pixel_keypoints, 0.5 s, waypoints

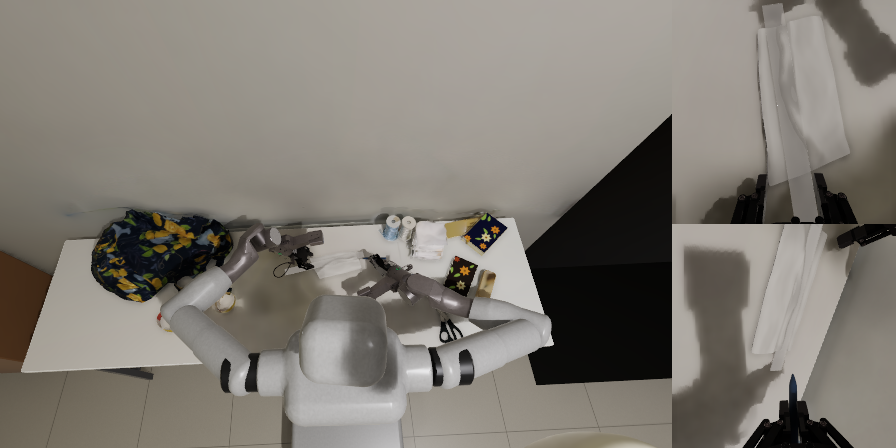R 130 131 1325, -41 -25 88, -42 -80 -43, 7. L -97 137 1372, 51 37 78, 11 87 -48, 44. Camera 1309, -2 -47 -88

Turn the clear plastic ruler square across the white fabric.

R553572492536557491535551495 L455547497473574500470548503
